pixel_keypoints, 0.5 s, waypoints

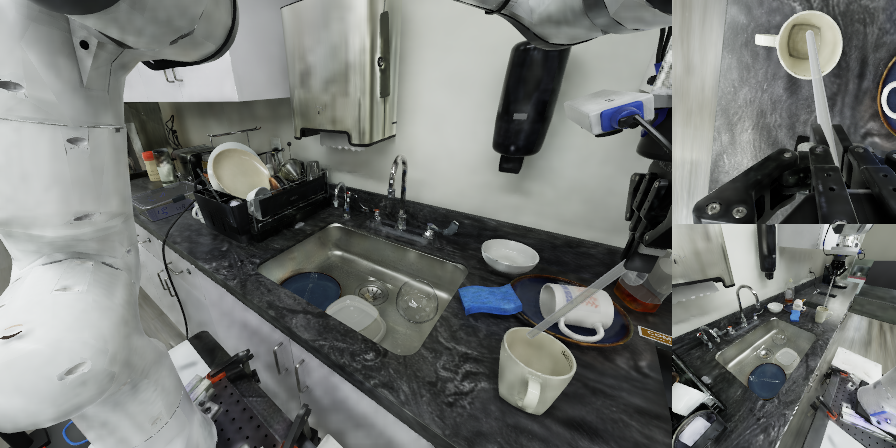R 347 38 316, 6 90 44, 49 -41 77, 10. Camera 489, -5 -89 -45

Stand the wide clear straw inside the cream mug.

R822493620783628615777613586
